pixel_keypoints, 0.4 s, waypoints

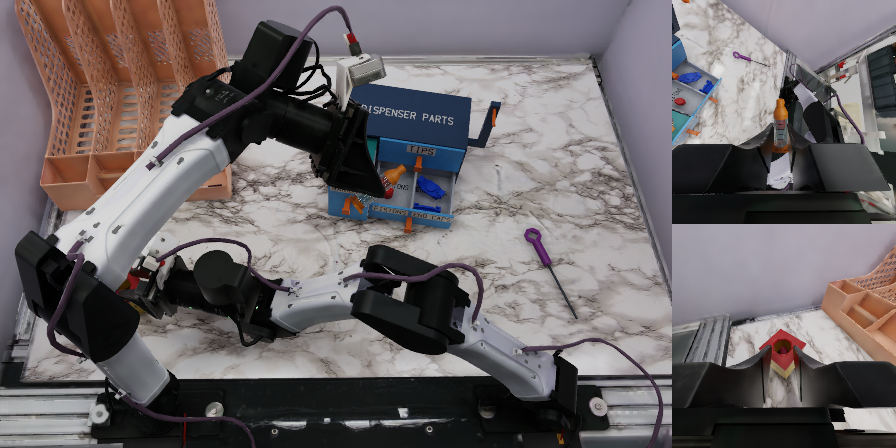R -326 95 887, -97 -20 13, 24 -84 49, 36. L 50 -57 721, 91 29 29, 16 38 -91, 21. Camera 917, 1 -50 -87

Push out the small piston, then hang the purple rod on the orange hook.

R408620468332614490350564491 L454377505542419525538412498
